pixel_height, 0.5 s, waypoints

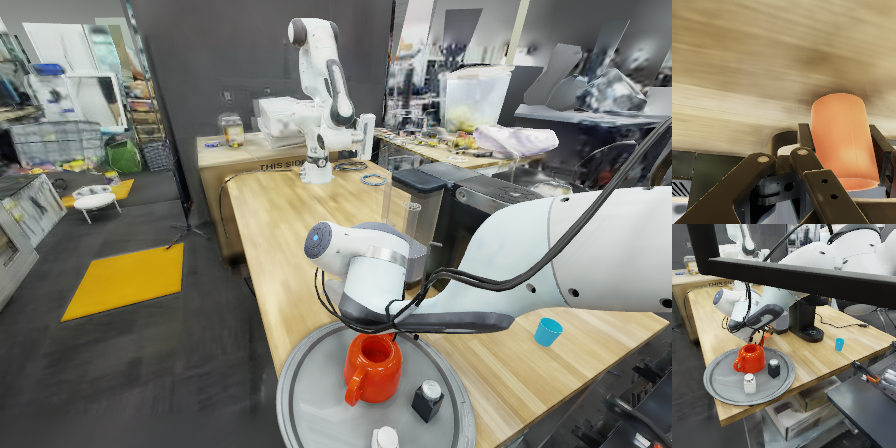R 146 504 551, 52 72 46, -68 1 73, 37. Camera 531, 0 50 87, 100 -1 0

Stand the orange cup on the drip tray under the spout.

R388280040500500501463
